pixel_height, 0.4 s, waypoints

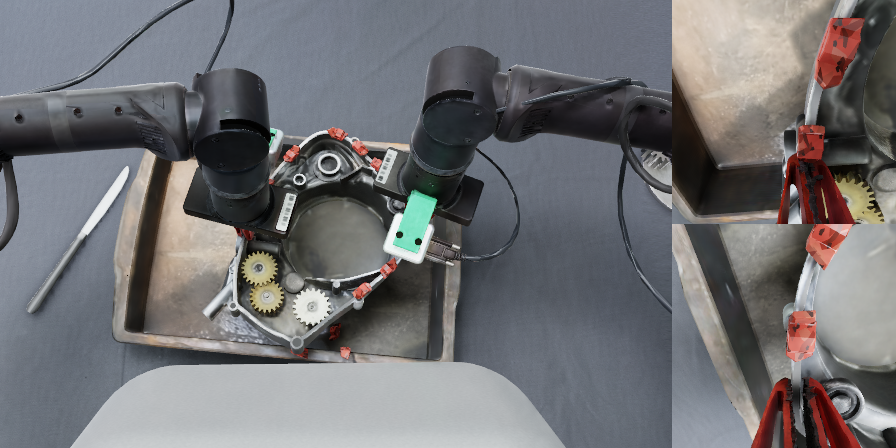R 121 753 278, -4 99 -13, -93 1 36, 4. L -73 751 252, -2 100 -7, 97 0 -25, 5. Camera 885, 4 94 33, 100 -4 0

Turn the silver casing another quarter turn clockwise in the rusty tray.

R423261148504564498496 L263179152506563496495
